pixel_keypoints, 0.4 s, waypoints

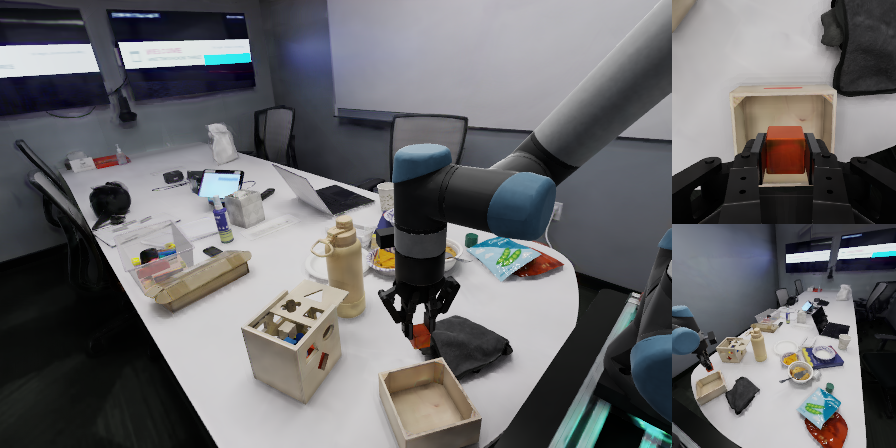R 140 174 573, 9 90 42, 98 -16 14, 27. Camera 589, -9 -90 -42

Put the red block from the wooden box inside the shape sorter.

R526536563519625560539624543
